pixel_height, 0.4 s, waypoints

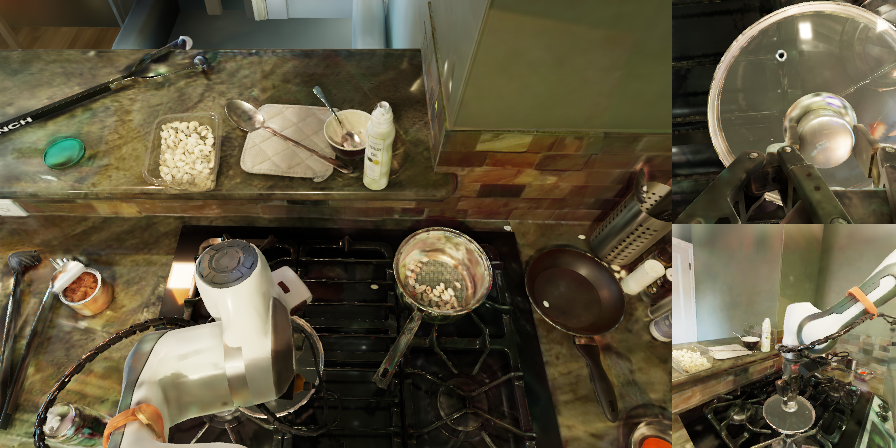R -125 760 219, -1 100 0, -99 -1 12, 44. Camera 875, -1 84 54, 100 1 0

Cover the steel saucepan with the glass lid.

R269350140500500500460
